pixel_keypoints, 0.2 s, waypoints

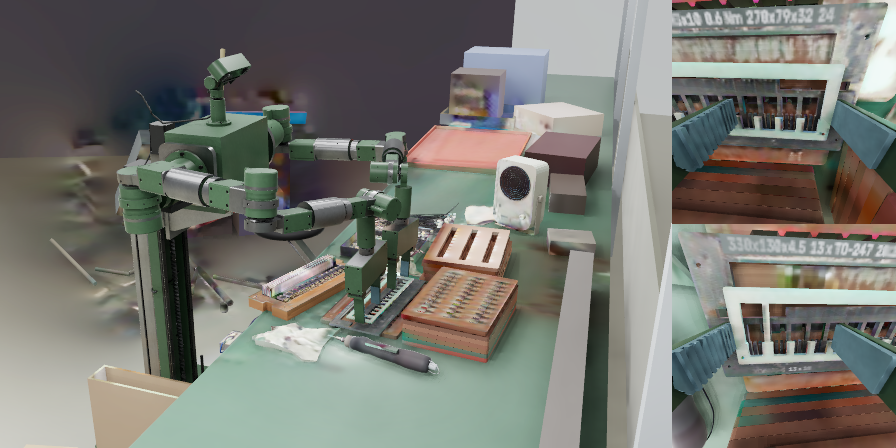R 77 203 1750, 4 91 41, 43 -39 81, 86. L 165 144 1914, -3 96 28, 44 -24 87, 86. Camera 832, 0 -94 -34

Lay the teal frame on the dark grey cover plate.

R532563501524645501541613501 L565520501570576500554593500
